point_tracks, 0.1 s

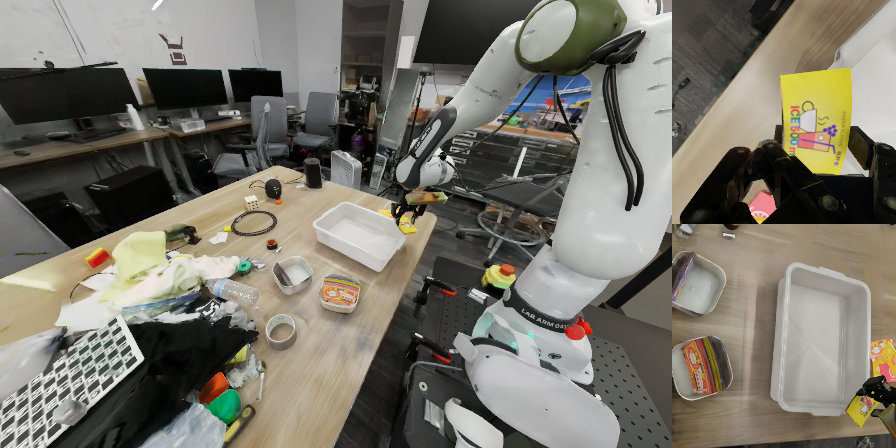R 292 -4 938, -3 82 58, -99 5 -13, 59. Camera 657, 3 -81 -59
0: (411.2, 198.0, 0.868)
1: (413.5, 222.5, 0.943)
2: (395.9, 223.5, 0.933)

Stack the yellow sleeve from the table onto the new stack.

0: (411.4, 197.3, 0.869)
1: (412.2, 221.7, 0.944)
2: (397.5, 222.7, 0.935)
